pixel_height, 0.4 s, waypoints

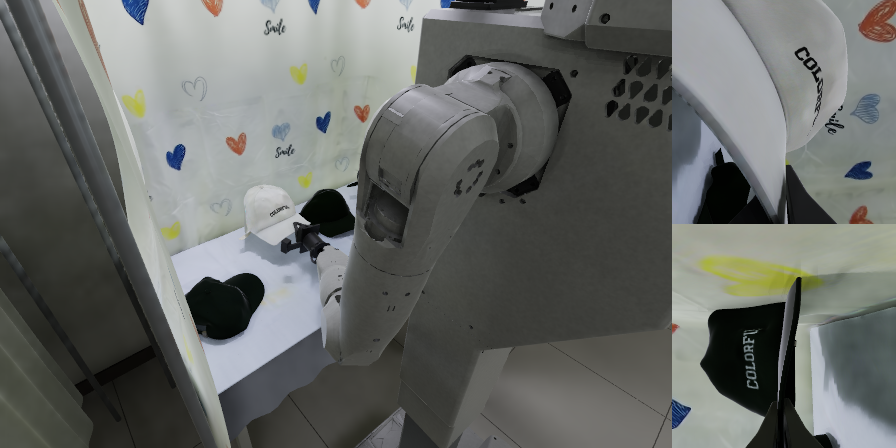R 253 718 1264, -22 8 97, 3 100 -8, 4. L -138 704 1023, -57 -9 82, 15 -99 0, 6. Base. Camera 826, 0 56 83, 100 0 0

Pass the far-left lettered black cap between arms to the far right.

R398194108500500500496 L290219106501497501494 B499500500
